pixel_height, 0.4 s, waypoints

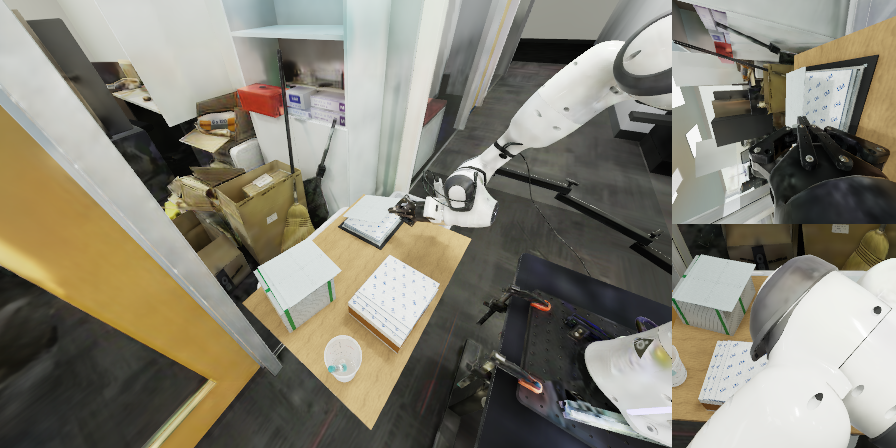R 190 611 685, -71 42 57, 33 91 -27, 4. Camera 753, -4 70 71, 100 5 0

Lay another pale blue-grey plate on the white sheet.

R392214128500501500496
